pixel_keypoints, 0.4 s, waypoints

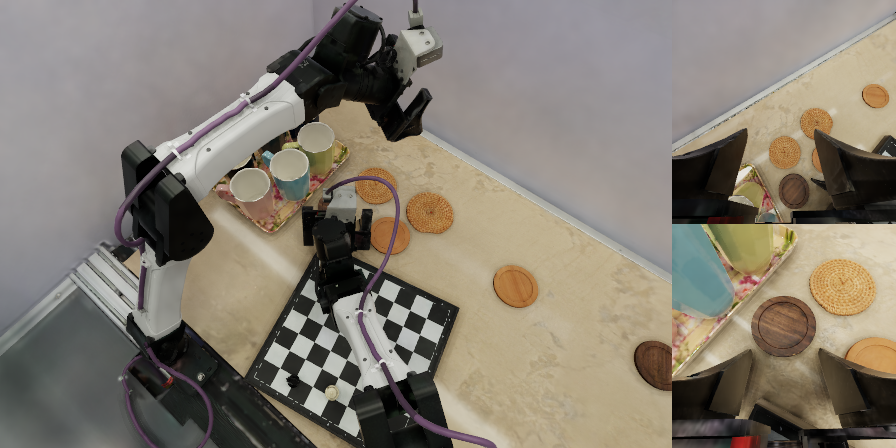R 3 -4 820, 3 -64 77, 100 3 -2, 88. L 131 -210 661, 84 -6 54, 32 86 -39, 88. Camera 762, -1 -42 -91

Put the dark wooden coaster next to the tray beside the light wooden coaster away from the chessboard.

R499551518476495516526497514 L518316500584364498559295502
